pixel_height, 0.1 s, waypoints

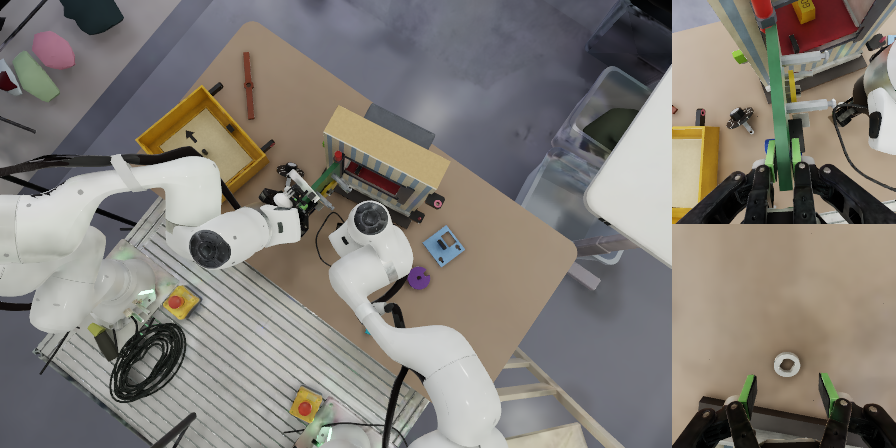R 65 1222 133, 0 100 0, -98 0 20, 64. L -91 1019 185, 35 86 37, 72 0 -69, 13. Camera 1267, 0 99 14, 100 0 0

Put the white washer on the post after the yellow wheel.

R361237019500500500499 L299205248500500500487
